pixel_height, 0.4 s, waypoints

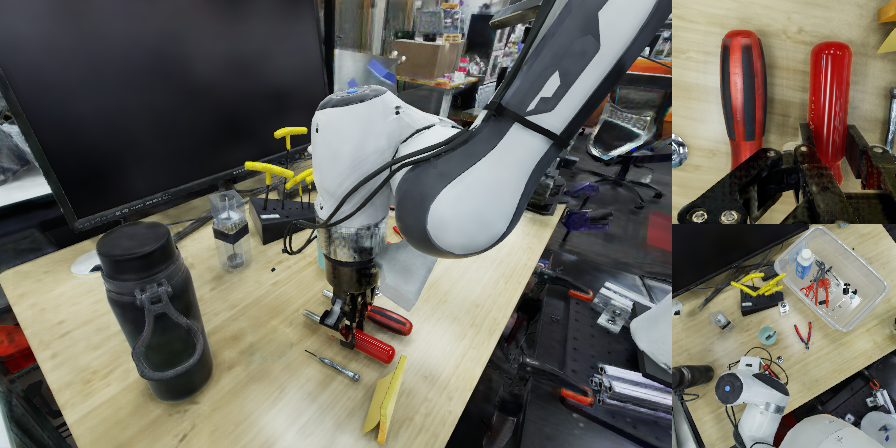R 45 411 322, 8 100 -4, -51 1 -86, 28. Camera 434, 3 55 83, 100 -5 0

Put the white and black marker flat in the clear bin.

R354328036500500500512
